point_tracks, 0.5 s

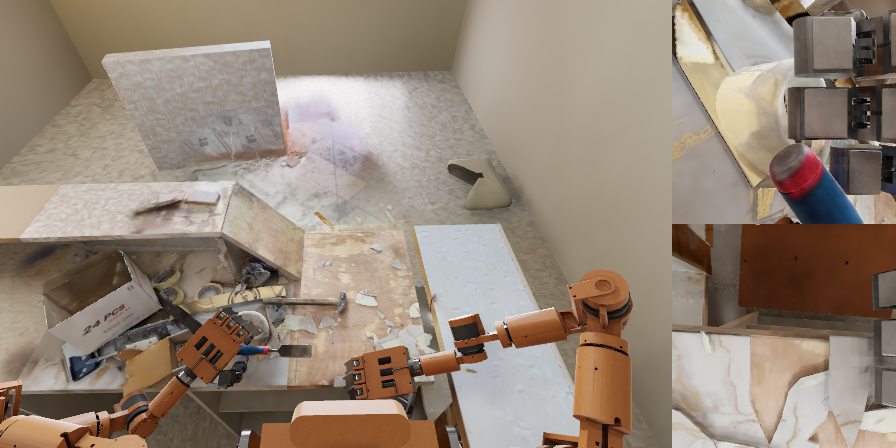R 163 513 997, 53 57 63, 54 34 -77, 81, tips -130 -41 141, -185 -135 129, -157 -159 119, -135 -188 112. L -284 385 1040, -3 51 86, -14 -85 50, 13, tips -136 64 125, -132 103 117, -85 106 114, -60 128 102. Camera 1129, -2 -67 -74
0: (372.6, 388.2, 0.921)
1: (380.7, 386.9, 1.035)
2: (403.6, 412.3, 0.958)
3: (-0.130, -0.041, 0.141)
4: (-0.185, -0.135, 0.129)
5: (-0.157, -0.159, 0.119)
6: (-0.135, -0.188, 0.112)
10: (234.1, 341.4, 0.937)
11: (243.1, 344.2, 1.048)
12: (243.2, 355.5, 1.032)
13: (-0.136, 0.064, 0.125)
14: (-0.132, 0.103, 0.117)
15: (-0.085, 0.106, 0.114)
16: (-0.060, 0.128, 0.102)

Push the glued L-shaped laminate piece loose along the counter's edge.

0: (362.4, 388.5, 0.922)
1: (372.0, 387.6, 1.035)
2: (393.9, 412.7, 0.958)
3: (-0.131, -0.041, 0.141)
6: (-0.135, -0.188, 0.111)
10: (234.1, 341.4, 0.937)
11: (243.1, 344.4, 1.048)
12: (243.2, 355.3, 1.032)
13: (-0.136, 0.063, 0.125)
15: (-0.084, 0.106, 0.115)
